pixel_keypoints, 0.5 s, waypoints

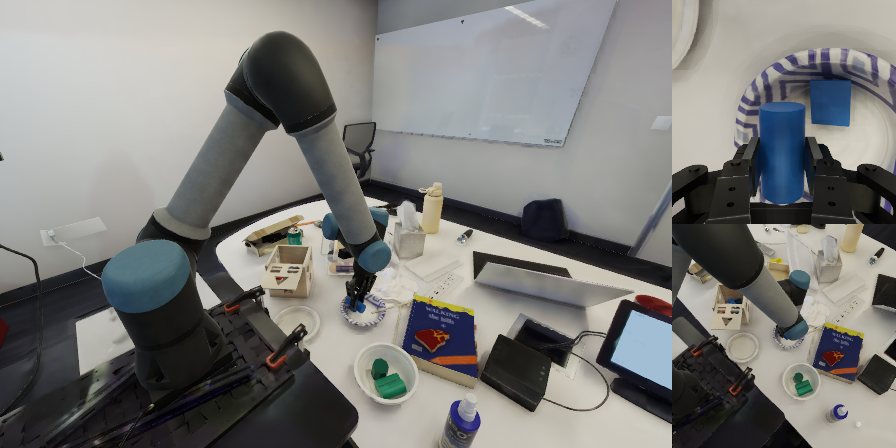R 68 246 825, -17 95 25, 68 -7 73, 27. Camera 663, -2 -89 -45

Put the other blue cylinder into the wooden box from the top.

R479493574480542606485539575
